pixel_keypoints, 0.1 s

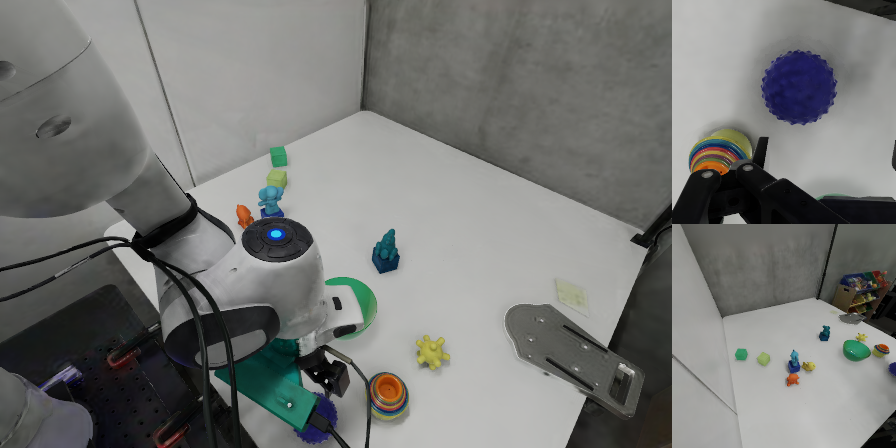R -49 261 583, 2 72 69, -87 -33 38, 88. Camera 750, 2 -72 -69

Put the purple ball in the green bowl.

R475703482503781482454725486
